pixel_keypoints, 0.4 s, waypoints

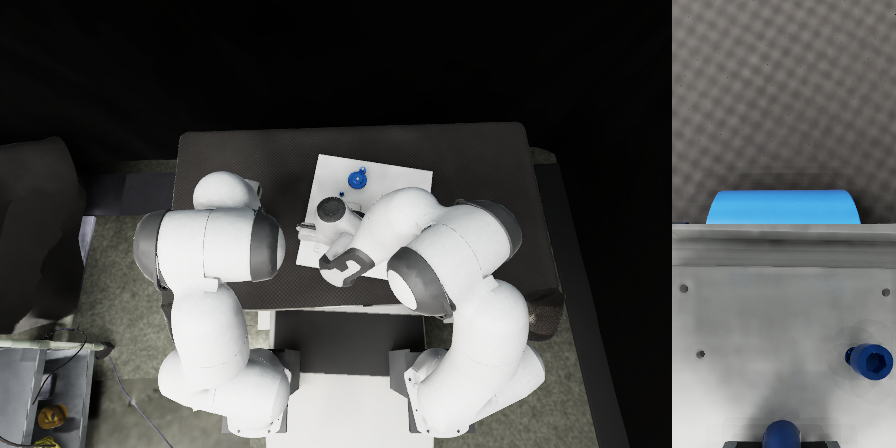R -8 58 1185, 1 33 94, 99 15 -6, 15. L -262 -4 1208, 1 32 95, 19 -93 31, 76. Camera 1173, 0 -32 -95

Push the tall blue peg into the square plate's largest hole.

R497511498489527498506532497 L407477500418485495414510505
